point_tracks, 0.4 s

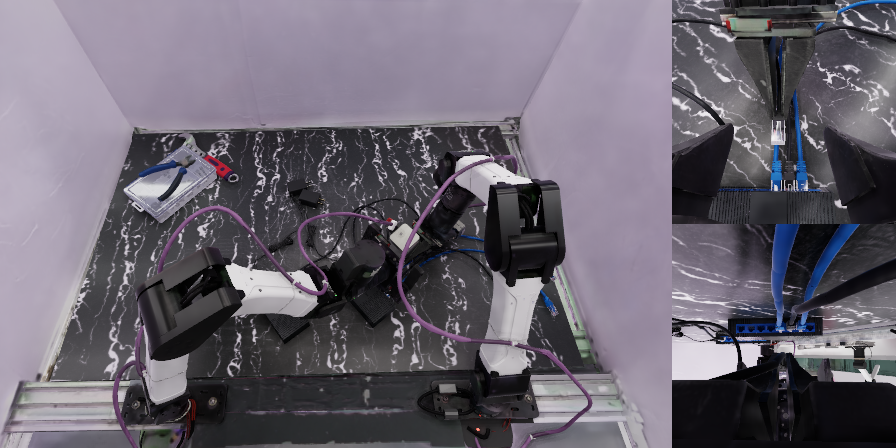R 164 75 879, -42 75 50, 64 64 -43, 6. L 137 84 853, 72 -29 63, 63 66 -41, 86. Camera 843, 0 -53 -84
0: (438.3, 216.6, 0.819)
1: (404.6, 253.6, 0.885)
2: (412.9, 261.3, 0.874)
10: (361.6, 284.0, 0.777)
11: (416.0, 280.0, 0.831)
12: (382.3, 246.1, 0.874)

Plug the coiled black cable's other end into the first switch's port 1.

0: (438.3, 216.6, 0.819)
1: (405.6, 254.4, 0.883)
2: (411.9, 260.4, 0.875)
10: (355.0, 286.6, 0.765)
11: (410.9, 283.2, 0.819)
12: (377.3, 248.1, 0.862)
